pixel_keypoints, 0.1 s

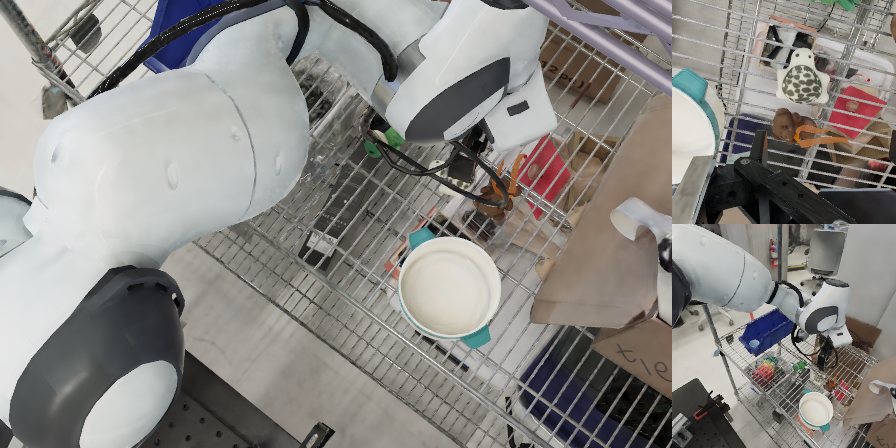R 170 -102 1020, 9 30 95, 38 -89 24, 88. Camera 1075, 0 -28 -96

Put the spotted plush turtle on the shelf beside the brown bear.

R651291456626429457657304462
